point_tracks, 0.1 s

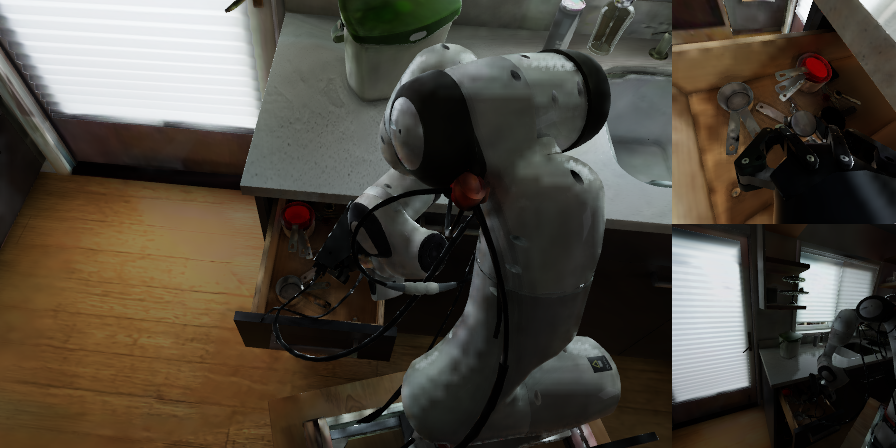R 2 66 1132, -46 6 89, 51 -80 32, 50. Camera 881, 1 -55 -84
0: (364.5, 253.0, 1.026)
1: (329.1, 266.3, 1.121)
2: (344.8, 240.9, 1.143)

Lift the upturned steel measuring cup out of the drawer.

0: (375.4, 248.5, 0.988)
1: (340.5, 253.3, 1.087)
2: (347.8, 242.6, 1.097)
